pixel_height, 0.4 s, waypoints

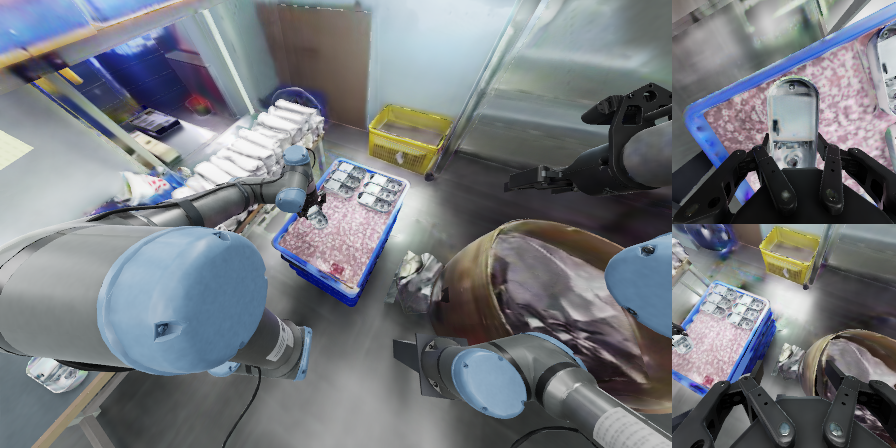R 395 343 267, 4 88 47, 99 0 -10, 87. L -142 677 441, 0 100 -1, 81 1 59, 67. Camera 761, -6 87 49, 100 7 0

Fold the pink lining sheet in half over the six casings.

L303198188501498500487
